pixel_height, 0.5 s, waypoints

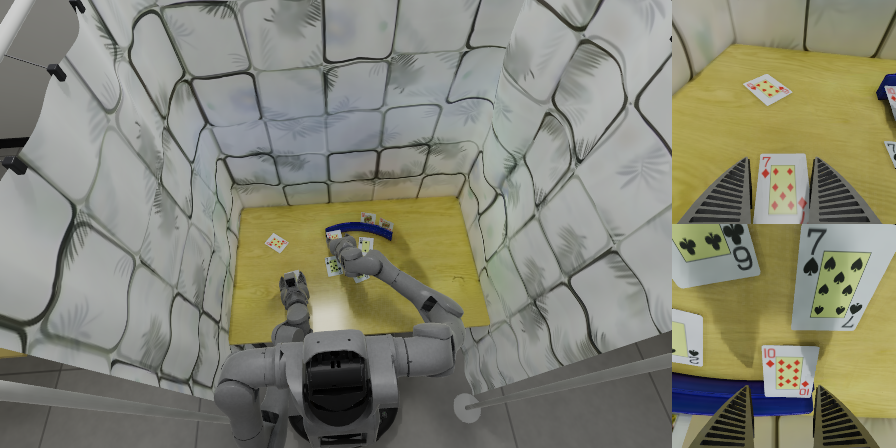R -30 1400 720, -17 73 66, -97 -2 -24, 68. L -211 1405 550, -20 66 72, 96 0 27, 65. Camera 1447, -2 87 49, 100 3 0

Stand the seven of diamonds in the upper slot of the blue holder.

R336239041503502502501 L292278040499501500502
